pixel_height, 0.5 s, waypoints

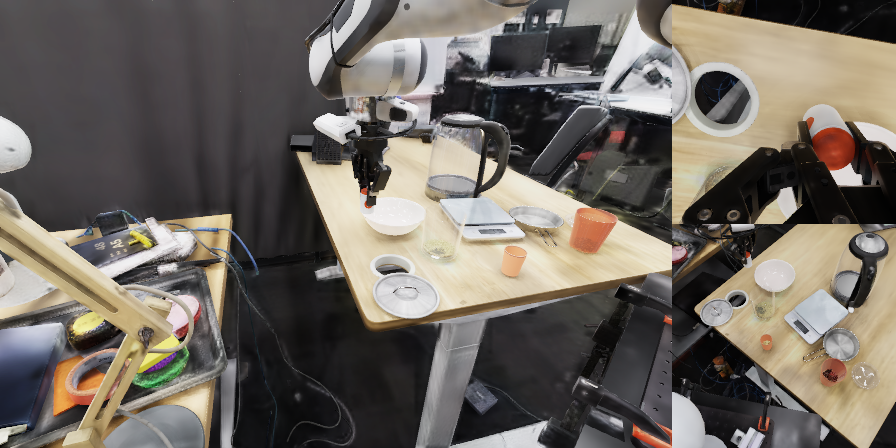R 68 294 658, -1 100 -1, -38 1 92, 31. Camera 411, 0 48 88, 100 1 0

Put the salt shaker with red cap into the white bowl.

R392191107501513499469
